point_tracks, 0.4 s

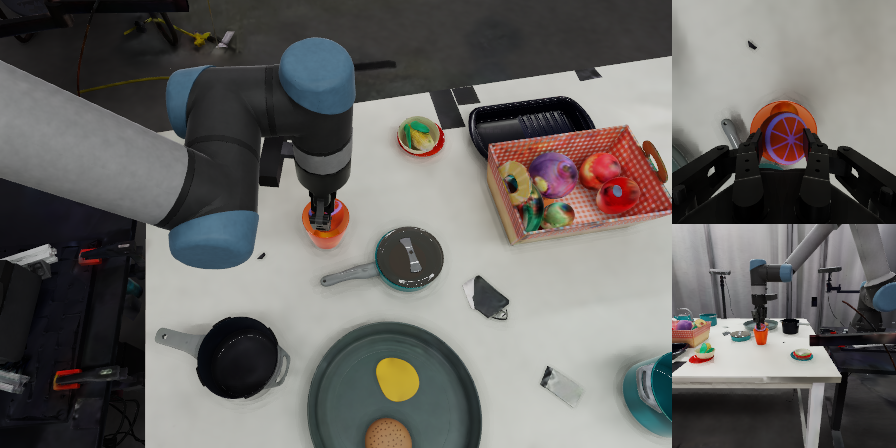R -17 -23 690, 0 46 89, 10 -89 45, 39. Camera 708, 0 -45 -89
0: (323.2, 166.7, 0.583)
1: (323.4, 226.1, 0.676)
2: (327.3, 193.8, 0.703)

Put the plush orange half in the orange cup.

0: (322.5, 170.1, 0.591)
1: (323.8, 218.9, 0.692)
2: (325.6, 205.3, 0.704)
